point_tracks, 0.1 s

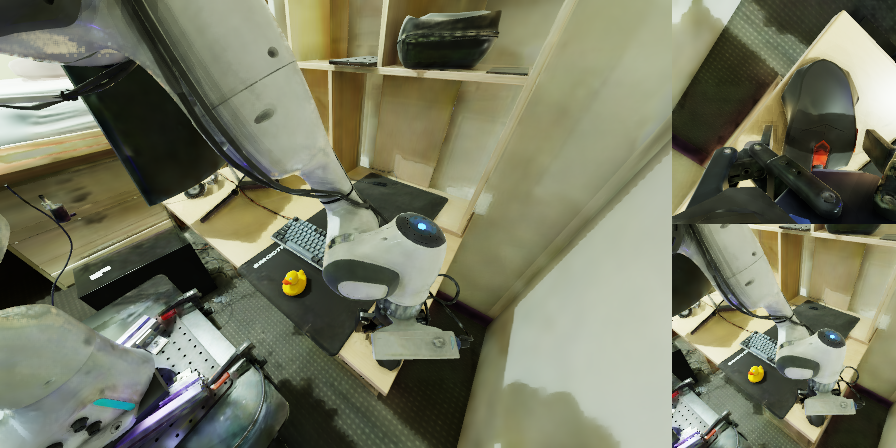R 118 267 517, 1 77 64, -100 -1 2, 87. Camera 552, -1 -76 -65
0: (393.4, 310.4, 0.440)
1: (408.1, 336.5, 0.516)
2: (362.8, 335.7, 0.519)

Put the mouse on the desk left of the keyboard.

0: (393.5, 310.7, 0.440)
1: (407.3, 337.0, 0.516)
2: (363.5, 336.0, 0.518)
